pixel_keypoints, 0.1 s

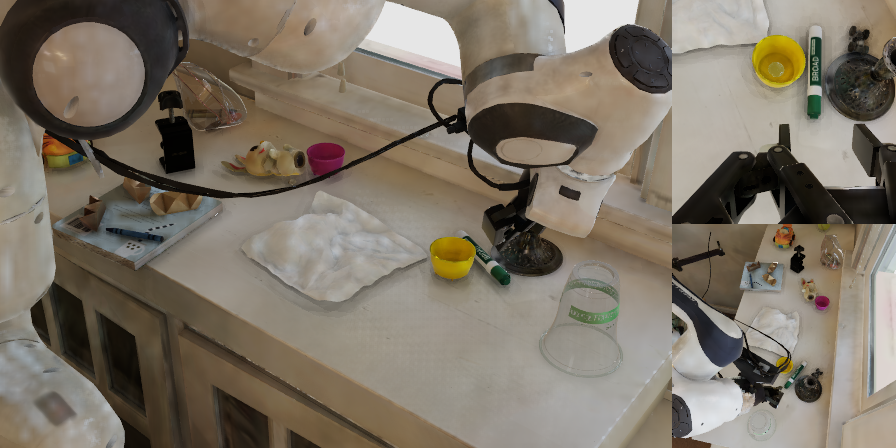R 214 10 1068, -14 43 89, 88 -36 31, 50. Camera 696, 0 -84 -54

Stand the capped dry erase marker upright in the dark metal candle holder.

R721448501661536502715504501
